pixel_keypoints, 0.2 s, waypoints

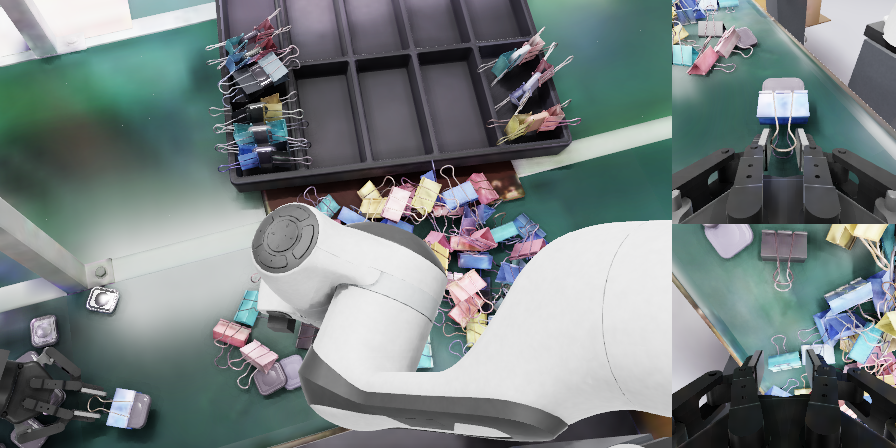R 41 141 821, 27 40 88, 14 -92 37, 38. L -358 259 862, 80 32 50, -15 92 -35, 22. Camera 936, 0 -37 -93

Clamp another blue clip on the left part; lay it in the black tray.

R536593503554665502557599504 L166744500253777505257756496
